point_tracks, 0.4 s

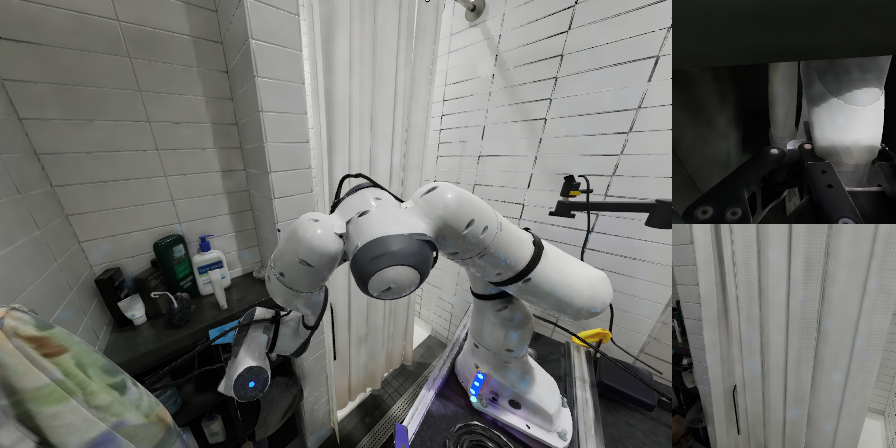R -315 402 731, -42 22 88, 87 -20 46, 24. Camera 575, -4 -94 -33
0: (246.8, 350.5, 0.625)
1: (238.3, 342.7, 0.721)
2: (251.8, 337.0, 0.741)

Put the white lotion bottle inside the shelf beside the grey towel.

0: (244.9, 350.8, 0.629)
1: (240.4, 341.4, 0.730)
2: (246.5, 338.8, 0.739)
